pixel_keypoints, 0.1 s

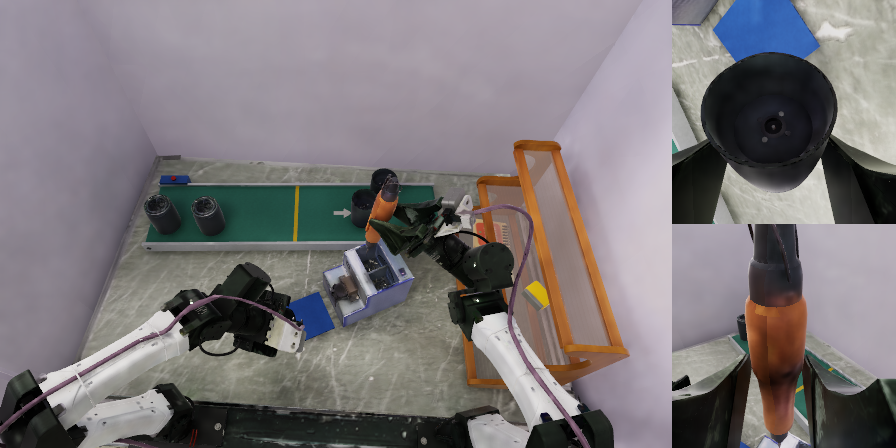R 88 -20 749, -77 -64 4, 58 -67 47, 38. L -146 208 891, 48 29 83, -23 95 -20, 69. Camera 985, 2 -54 -84

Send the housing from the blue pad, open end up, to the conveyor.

R599547500543495506554474495 L400629500447652492447599485
